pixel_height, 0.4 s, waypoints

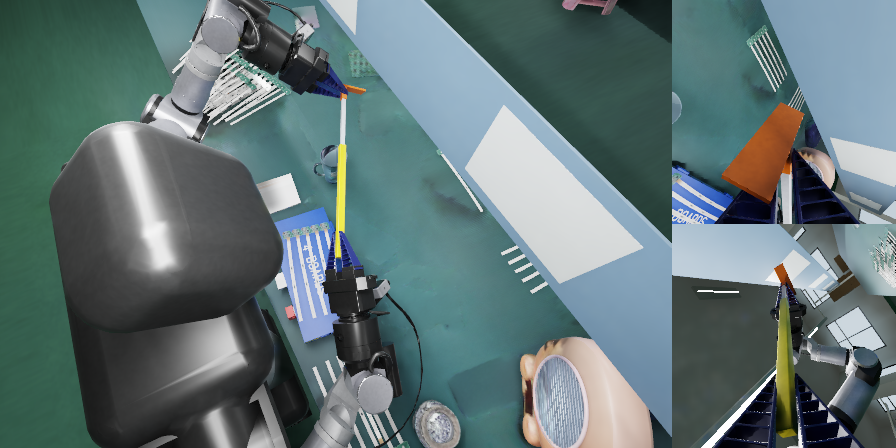R 6 615 258, -11 -26 96, -68 73 12, 18. L 16 569 599, 82 58 0, 57 -81 -13, 14. Camera 969, 0 91 42, 100 0 0

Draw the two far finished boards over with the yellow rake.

R338252351500500500482 L343081403499499500486
